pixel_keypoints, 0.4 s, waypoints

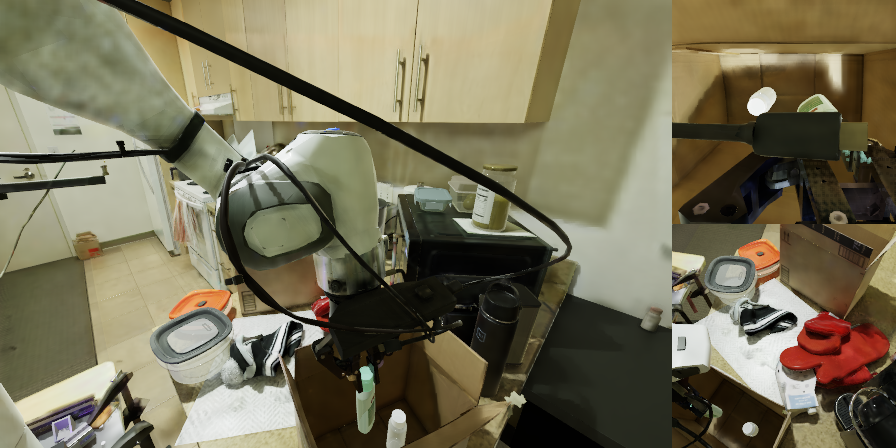R 44 226 399, 14 94 31, -91 25 -32, 22. Camera 611, 0 -93 -36

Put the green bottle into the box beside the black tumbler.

R524693586539776571528785589
